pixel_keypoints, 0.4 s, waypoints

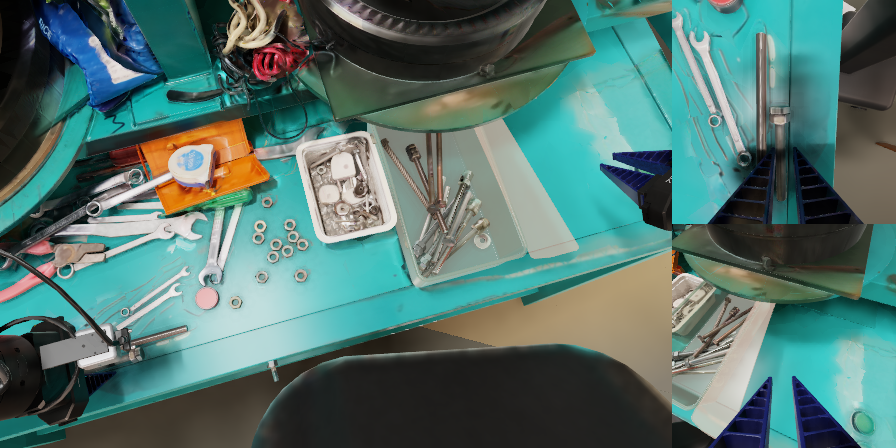R 338 -75 637, -49 -38 78, 77 -61 18, 21. L -310 193 713, 32 16 93, 31 91 -27, 19. Camera 752, 0 -28 -96

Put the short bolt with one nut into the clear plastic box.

R869458500763425499788392501 L199726500276723504272701497
